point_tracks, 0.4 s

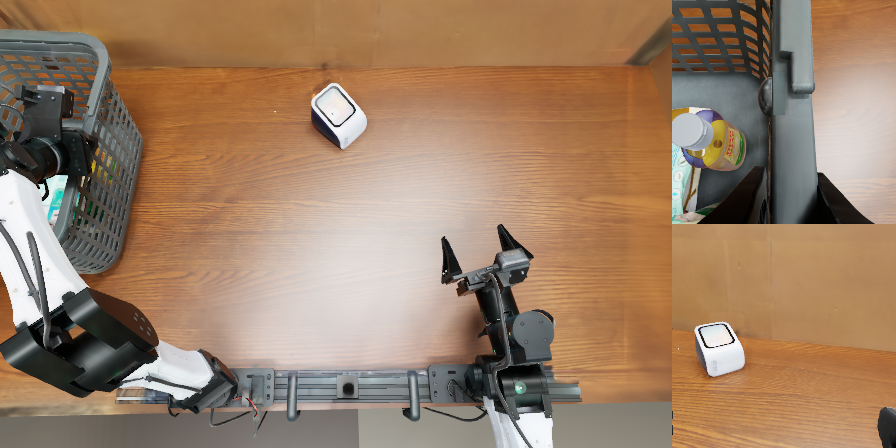R 239 23 730, -21 -92 32, 98 -20 7, 98. L -427 -140 716, 3 -39 92, 100 5 -1, 22. Camera 896, 0 -33 -95
0: (497.0, 305.6, 0.692)
1: (441.2, 244.5, 0.726)
2: (506.1, 230.6, 0.734)
10: (37.0, 158.9, 0.605)
11: (97.6, 142.2, 0.715)
12: (73.2, 141.2, 0.716)

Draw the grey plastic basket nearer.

0: (497.0, 305.6, 0.692)
1: (441.2, 244.5, 0.726)
2: (506.1, 230.5, 0.734)
10: (59.3, 183.8, 0.593)
11: (113.8, 163.2, 0.704)
12: (95.4, 162.6, 0.704)
